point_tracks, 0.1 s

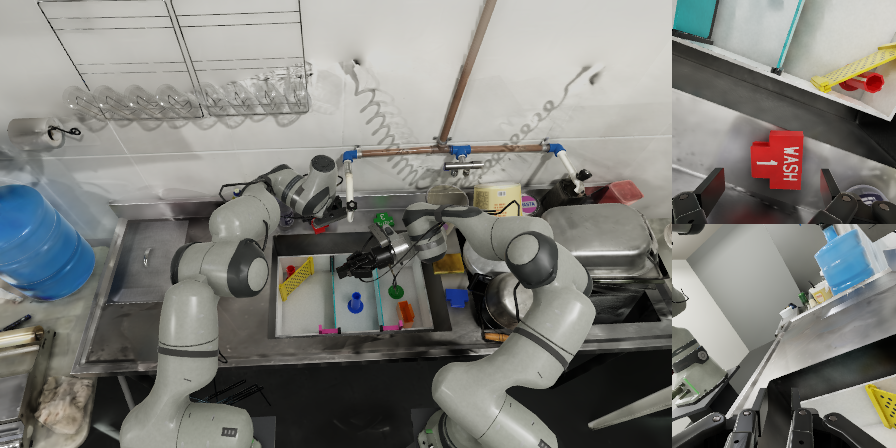R 17 154 1279, -93 36 -7, -23 -42 88, 25. L -54 -19 1450, -6 45 89, -91 33 -23, 86. Camera 1250, 0 -56 -83
0: (376.1, 258.6, 1.287)
1: (343.0, 276.0, 1.259)
2: (339.6, 268.6, 1.298)
10: (321.9, 202.0, 1.344)
11: (307.4, 223.6, 1.438)
12: (334.4, 213.9, 1.463)

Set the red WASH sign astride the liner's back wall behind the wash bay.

0: (376.0, 258.6, 1.287)
1: (342.9, 276.0, 1.259)
2: (339.5, 268.5, 1.299)
10: (321.7, 203.0, 1.351)
11: (307.3, 224.4, 1.445)
12: (334.3, 214.8, 1.469)
